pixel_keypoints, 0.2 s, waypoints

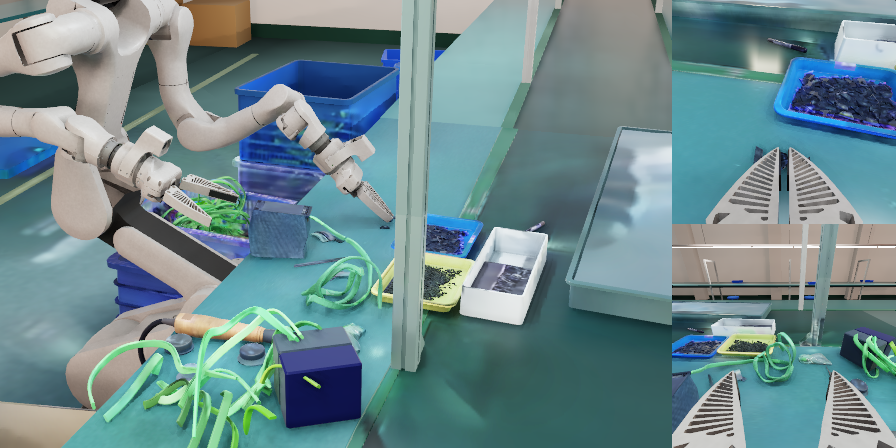R -236 -31 1704, 89 44 -11, -29 37 -88, 119. L 130 -22 2133, 67 71 20, -12 38 -92, 9. Camera 820, 0 -92 -38

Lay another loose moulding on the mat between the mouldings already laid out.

L519438501550489503551485500
